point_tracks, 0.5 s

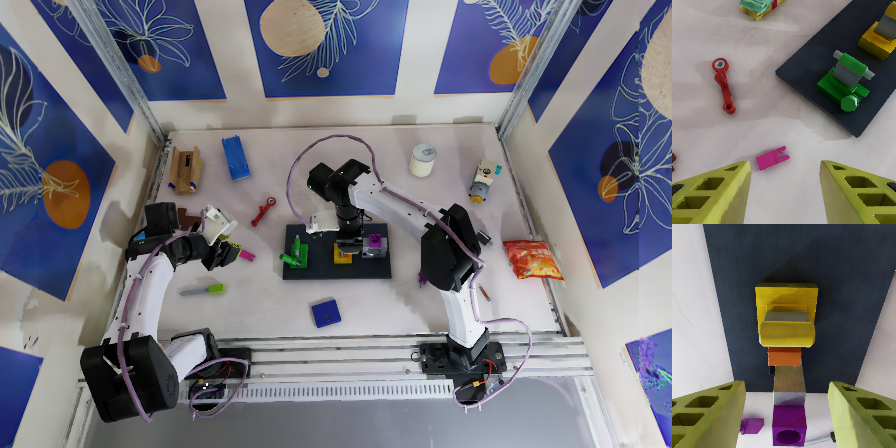R 39 36 949, 8 50 86, -2 -87 50, 49. L -257 45 913, 54 -7 84, 68 63 -39, 41. Camera 949, -2 -51 -86
0: (348.9, 213.6, 0.845)
1: (351.7, 250.0, 0.932)
2: (350.8, 226.3, 0.966)
10: (189.9, 248.4, 0.813)
11: (239.4, 250.3, 0.901)
12: (225.3, 234.3, 0.925)

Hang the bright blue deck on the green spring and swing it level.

0: (348.3, 214.4, 0.840)
1: (351.8, 251.3, 0.925)
2: (350.7, 227.5, 0.961)
10: (189.8, 248.3, 0.813)
11: (239.4, 250.3, 0.901)
12: (225.2, 234.1, 0.925)
